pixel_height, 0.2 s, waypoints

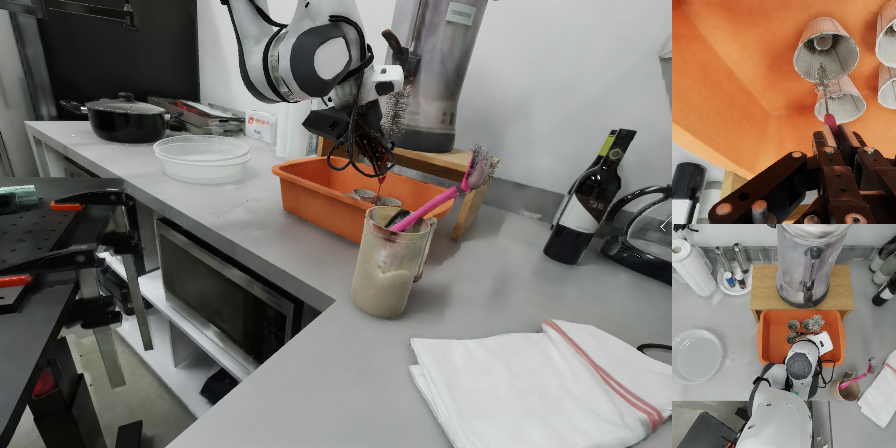R 122 156 644, 48 83 28, -51 1 86, 8. Camera 299, 6 42 91, 99 -14 0

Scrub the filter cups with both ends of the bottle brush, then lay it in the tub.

R377175131501502501492
